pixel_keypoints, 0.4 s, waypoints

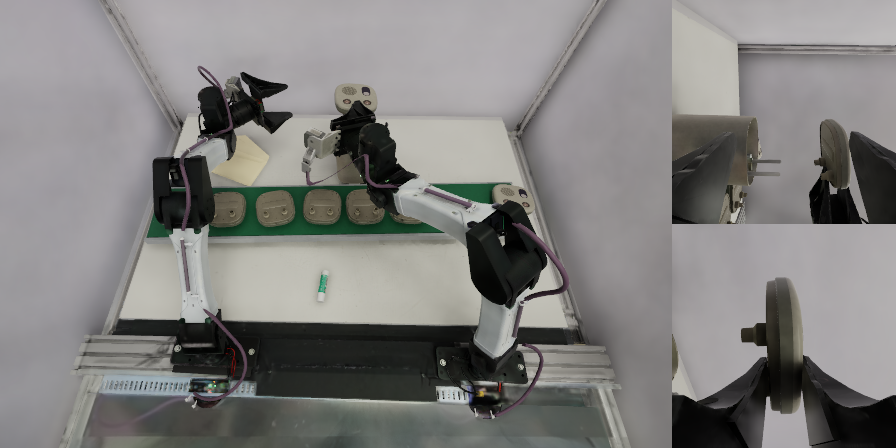R 44 -264 792, -36 -80 48, 7 -54 -84, 24. L -141 -334 924, 76 -56 33, -1 -52 -85, 88. Camera 844, -1 -50 -87

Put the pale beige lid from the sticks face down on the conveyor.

R539390520518349518519333533 L411347500445289496451342504
